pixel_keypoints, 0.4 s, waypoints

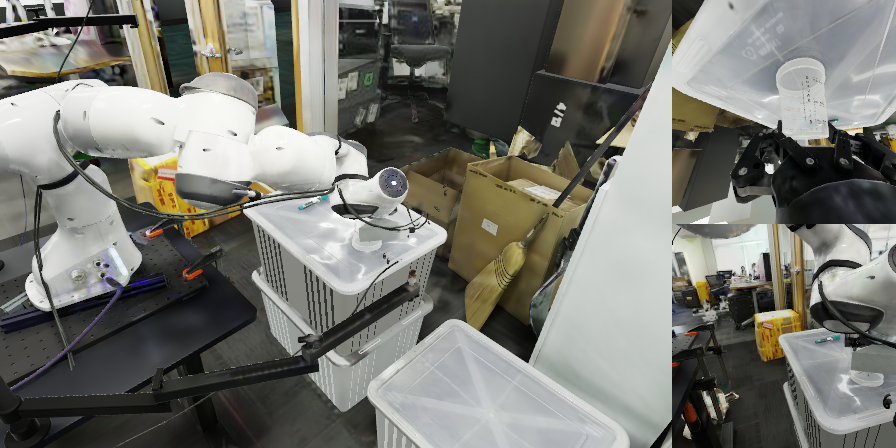R 91 -25 1276, -10 19 98, -99 6 -11, 73. Camera 792, 1 -83 -56

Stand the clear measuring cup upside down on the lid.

R543479506544487504527489509
